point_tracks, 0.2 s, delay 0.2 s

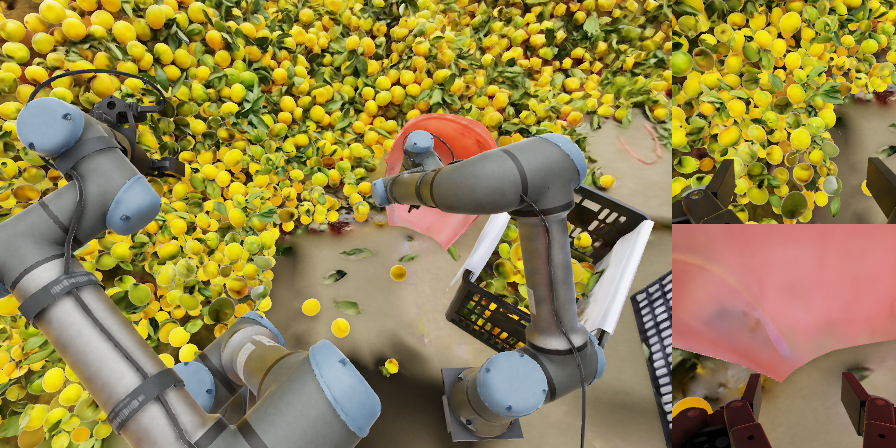R 233 -66 1398, -2 55 84, 78 53 -33, 56. L -362 -95 816, 1 9 100, 100 -4 0, 87. Camera 1239, 0 -55 -84
0: (408.9, 183.3, 1.297)
1: (394.0, 199.5, 1.410)
2: (412.4, 210.7, 1.385)
10: (126.3, 162.7, 0.696)
11: (183.8, 176.0, 0.815)
12: (131.1, 178.0, 0.816)

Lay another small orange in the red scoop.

0: (376.1, 236.5, 1.207)
1: (360.7, 258.0, 1.302)
2: (383.6, 263.8, 1.289)
